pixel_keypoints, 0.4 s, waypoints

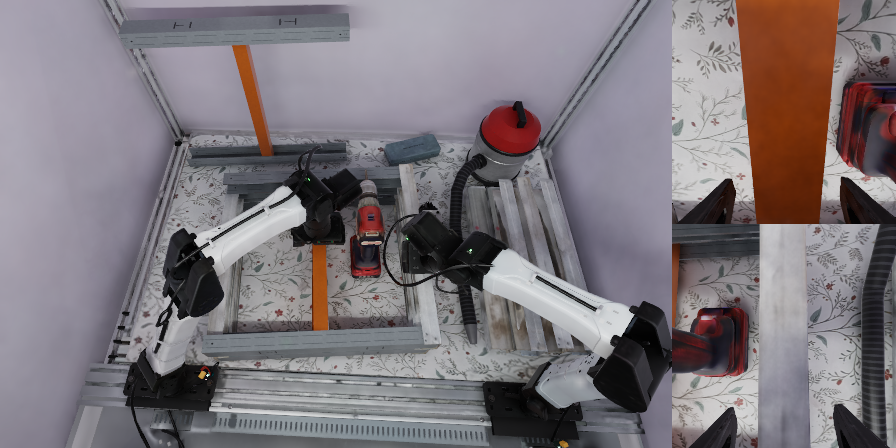R 191 66 870, -7 -1 100, 100 -3 7, 69. L -39 37 923, 1 36 93, 100 -4 1, 71. Camera 955, -1 -49 -87

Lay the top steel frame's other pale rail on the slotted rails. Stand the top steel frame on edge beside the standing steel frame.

R593555541570553539591551532 L481496500495522500474524500
